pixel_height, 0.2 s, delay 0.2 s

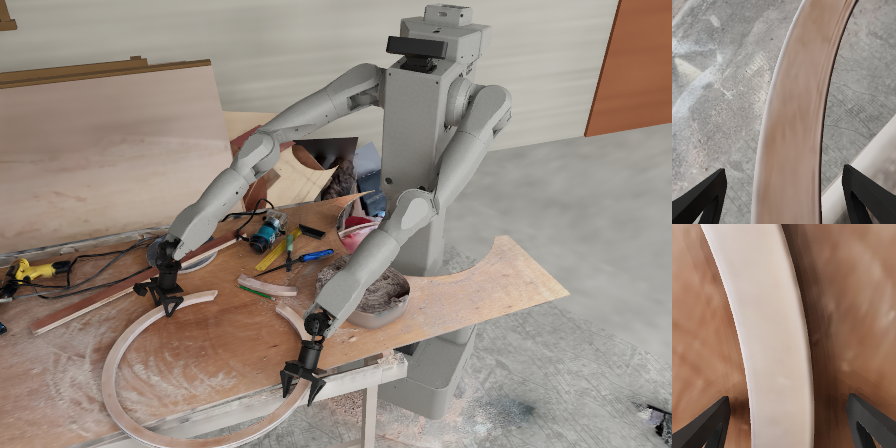R -558 1306 1427, -22 95 -20, -64 1 77, 71. L -106 1316 1074, -27 76 -59, -90 1 43, 71. Base. Head 8 58. Camera 1320, 0 56 83, 100 0 0

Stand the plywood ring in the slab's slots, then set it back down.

R164309014500500501443 L297396012499500499443 B500500500 E500499
